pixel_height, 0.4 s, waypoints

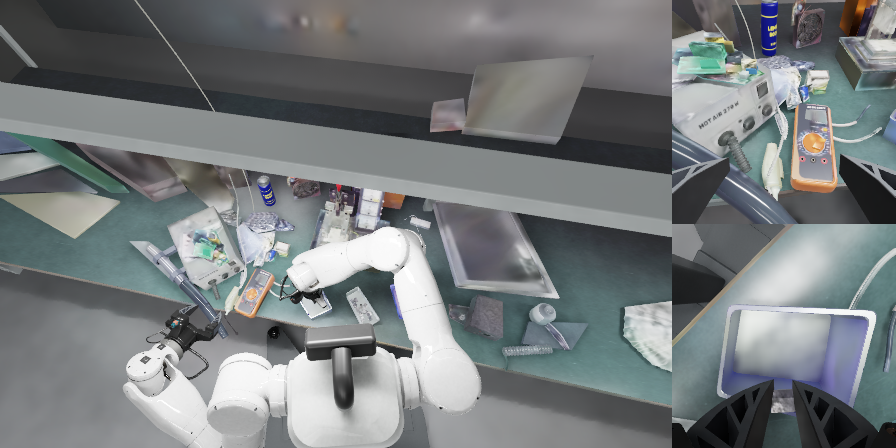R -102 1177 360, 0 100 1, -60 0 80, 14. L -439 1061 274, 24 58 78, 96 -1 -29, 90. Camera 1273, -2 87 49, 100 2 0

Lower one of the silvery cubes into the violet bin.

R311302029500502500486
